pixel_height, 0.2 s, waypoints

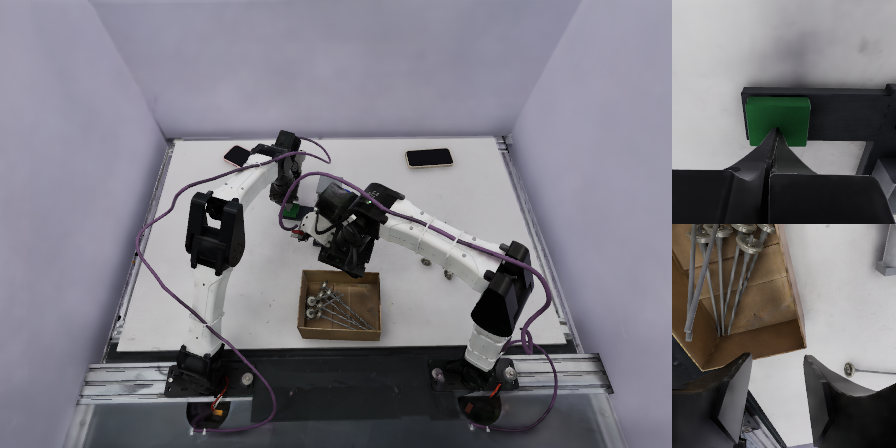R 40 756 370, -21 97 10, 30 -3 95, 45. L -142 884 623, 5 95 30, 99 0 -17, 0. Camera 926, 0 85 53, 100 0 0

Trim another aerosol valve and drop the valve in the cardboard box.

R374264153499479495501 L290210012498500501500
